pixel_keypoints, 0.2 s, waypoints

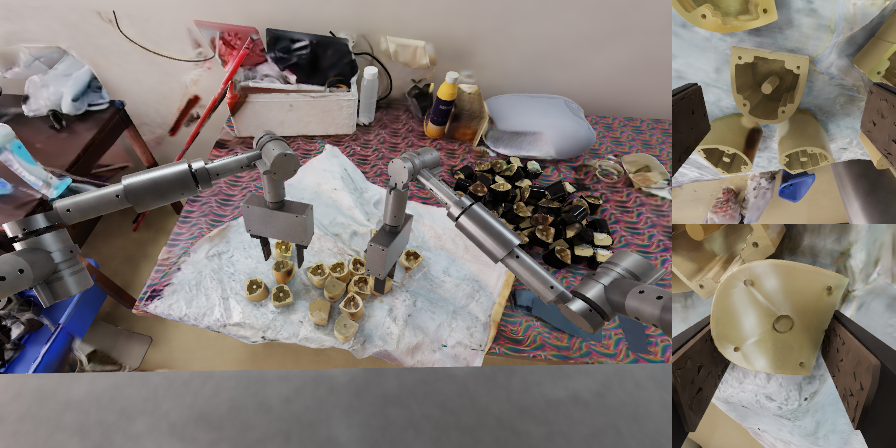R 117 140 781, -2 82 58, 52 -48 70, 46. L -126 81 778, 0 77 64, 96 19 -22, 77. Base. Camera 758, 0 -59 -81

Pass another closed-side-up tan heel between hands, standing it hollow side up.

R553528500546589521549581480 L434485500469546483429547492 B500500500
